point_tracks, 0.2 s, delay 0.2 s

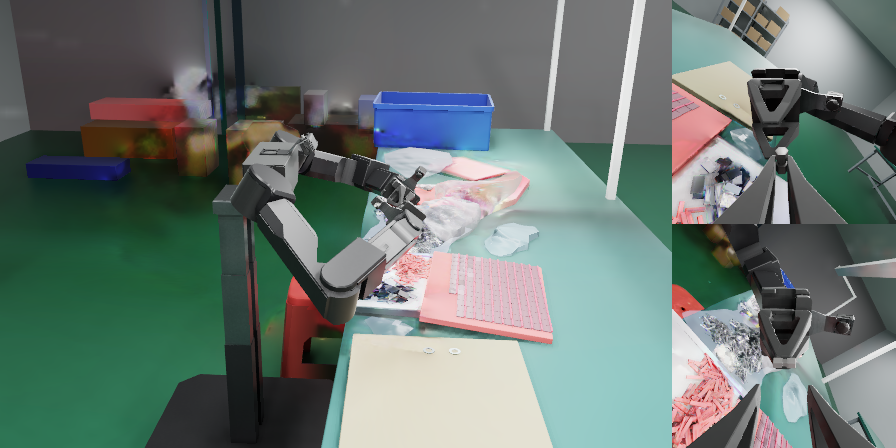R 187 -32 1803, 8 -34 94, 61 -73 -31, 36. L 182 -53 1845, -8 35 -93, -79 -59 -15, 9. Base. Camera 811, 0 -94 -34
0: (405.2, 227.3, 1.690)
1: (397.7, 219.7, 1.812)
2: (410.8, 204.8, 1.794)
10: (400.4, 192.4, 1.957)
11: (397.0, 202.2, 1.843)
12: (405.0, 208.3, 1.847)
base: (0.000, 0.000, 0.000)

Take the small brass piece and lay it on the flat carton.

0: (405.3, 227.3, 1.690)
1: (397.8, 219.6, 1.812)
2: (410.8, 204.8, 1.794)
10: (400.8, 192.4, 1.957)
11: (397.9, 202.4, 1.842)
12: (405.0, 207.9, 1.846)
